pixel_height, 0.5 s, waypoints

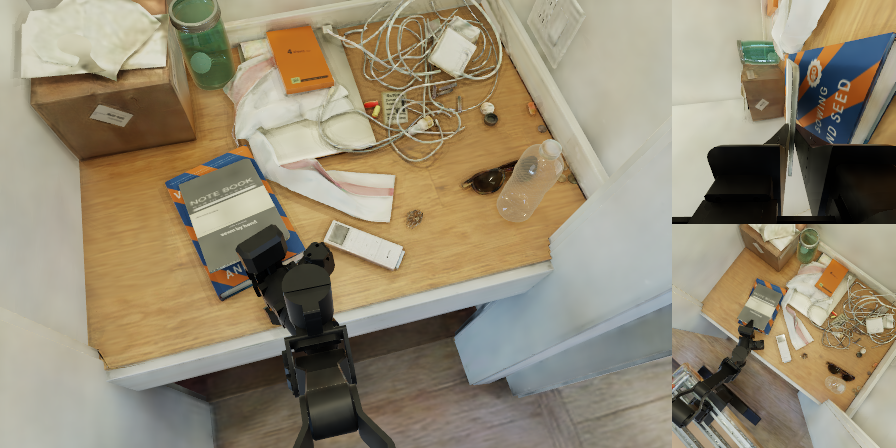R -131 682 277, -59 27 76, 12 96 -25, 3. Camera 775, 0 91 42, 100 0 0

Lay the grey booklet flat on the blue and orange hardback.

R250249091500500501515
